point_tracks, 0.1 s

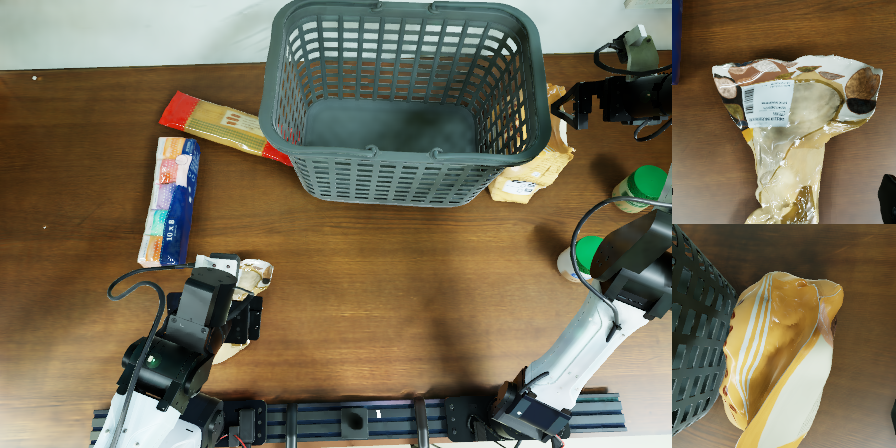R 421 -195 799, -31 -16 94, 95 -12 29, 119. L -186 128 789, 0 -18 98, 100 3 0, 101. Camera 894, -1 -36 -93
0: (654.3, 101.8, 0.686)
1: (553.6, 109.6, 0.779)
2: (619.8, 105.7, 0.819)
10: (203.3, 330.3, 0.671)
11: (260.0, 302.6, 0.789)
12: (186.8, 300.3, 0.789)

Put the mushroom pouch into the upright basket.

0: (645.6, 99.1, 0.699)
1: (547.3, 109.2, 0.791)
2: (612.4, 105.4, 0.832)
10: (203.7, 326.3, 0.663)
11: (262.3, 298.8, 0.779)
12: (189.2, 296.8, 0.782)
